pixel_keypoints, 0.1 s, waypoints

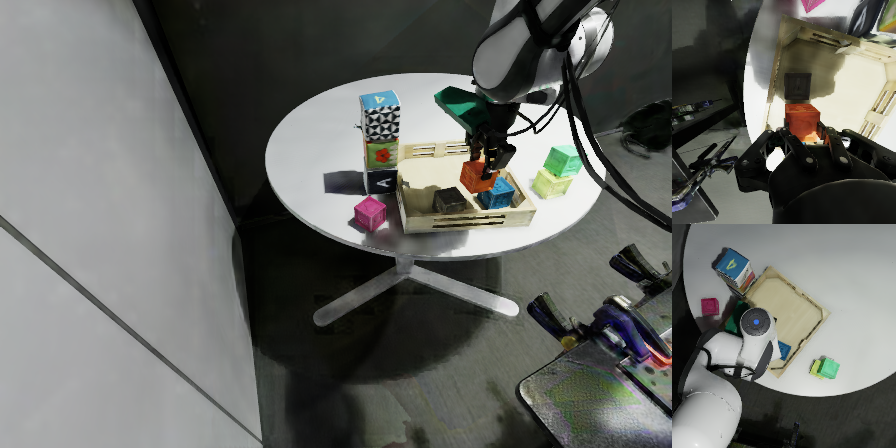R 316 -121 713, 9 70 71, -23 -68 69, 48. Camera 568, -9 -70 -71

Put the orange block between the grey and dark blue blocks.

R652365541641441557636430516
